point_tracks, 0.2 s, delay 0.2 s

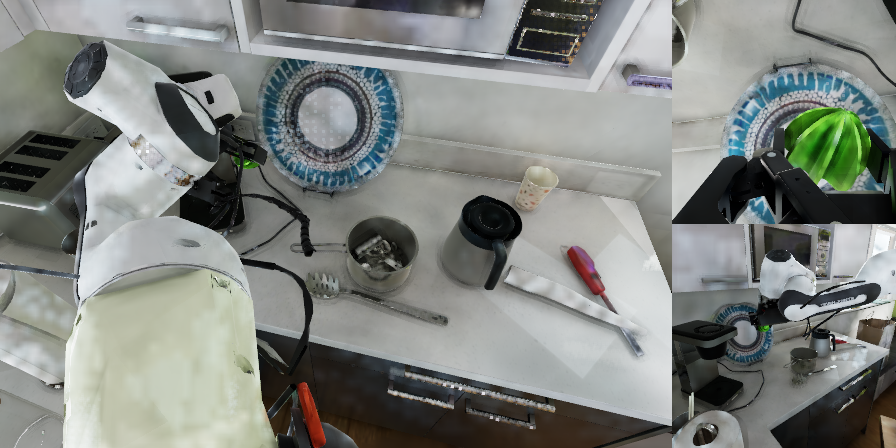R -170 -136 716, 29 9 95, -89 -35 30, 58. Camera 798, 0 -64 -77
0: (212.0, 135.3, 0.602)
1: (265.9, 161.0, 0.704)
2: (233.6, 149.3, 0.728)

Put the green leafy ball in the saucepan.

0: (247.7, 145.6, 0.617)
1: (283.8, 172.2, 0.726)
2: (267.9, 166.3, 0.737)
